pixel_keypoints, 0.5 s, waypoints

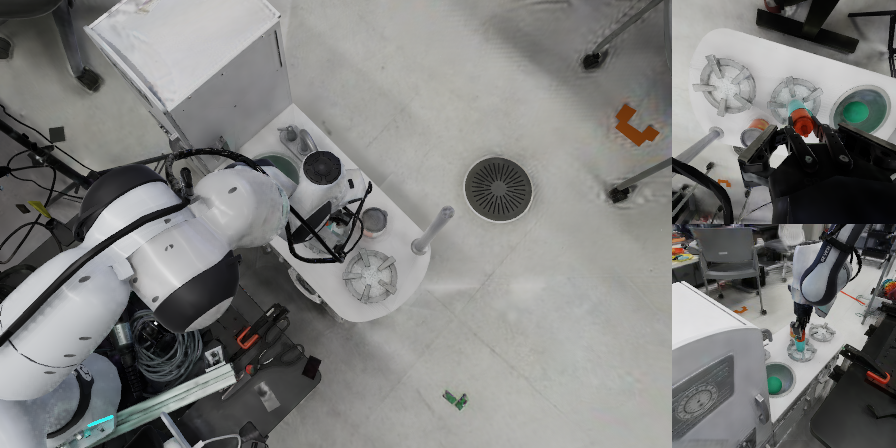R -27 -19 1312, -2 24 97, -86 -50 11, 35. Camera 1376, 0 -23 -97

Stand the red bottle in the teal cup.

R486467503502500502474476504
